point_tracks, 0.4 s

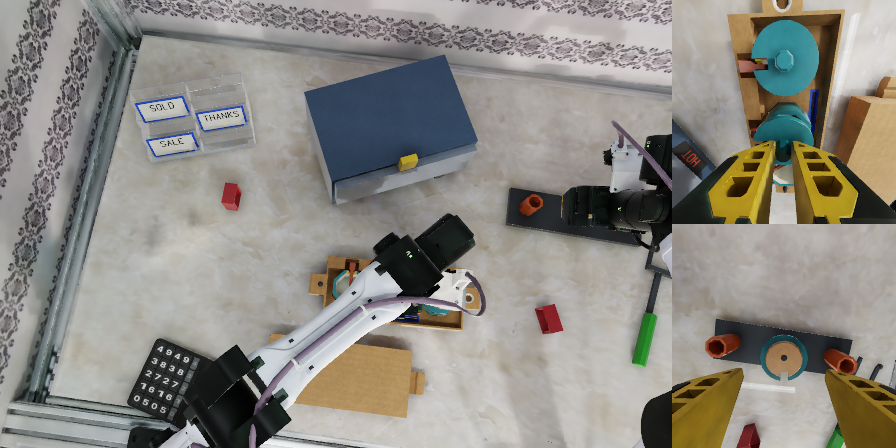R 434 -27 879, 3 -6 100, 100 3 -3, 79. L 102 104 861, 8 22 97, -11 97 -21, 14. Camera 946, 0 -24 -97
0: (637.3, 210.6, 0.759)
1: (568.3, 206.9, 0.880)
2: (628.8, 208.7, 0.877)
10: (401.7, 280.0, 0.744)
11: (397.9, 298.7, 0.857)
12: (399.7, 278.1, 0.864)

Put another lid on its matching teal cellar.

0: (637.3, 210.6, 0.759)
1: (568.2, 206.9, 0.880)
2: (628.9, 208.7, 0.877)
10: (402.2, 280.1, 0.745)
11: (397.6, 295.6, 0.859)
12: (398.6, 283.3, 0.863)
